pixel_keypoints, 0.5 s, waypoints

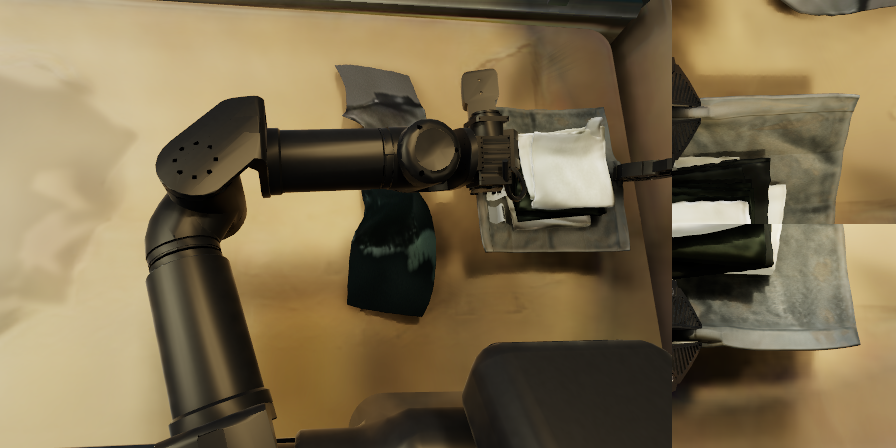R 547 -95 802, -26 1 96, 96 5 26, 9. L 265 -102 769, 25 2 97, 97 -4 -25, 9. Camera 846, 11 -20 -97

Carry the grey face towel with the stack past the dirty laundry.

R820436604759445592767446588 L637424611640437596629437593
